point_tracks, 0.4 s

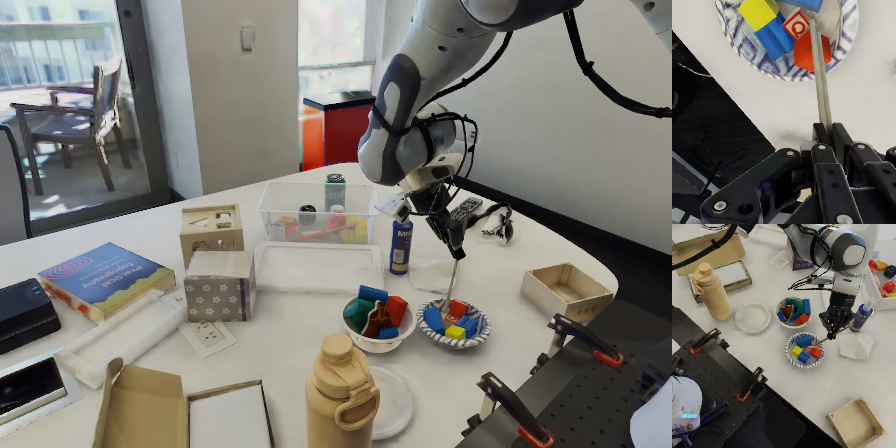R 255 60 936, 48 85 23, -17 -16 97, 9. Camera 644, 3 -88 -48
0: (433.2, 203.6, 0.909)
1: (460.7, 254.4, 0.922)
2: (454.7, 251.2, 0.950)

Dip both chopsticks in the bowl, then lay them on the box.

0: (431.8, 213.4, 0.920)
1: (457.5, 263.1, 0.939)
2: (453.5, 260.6, 0.958)
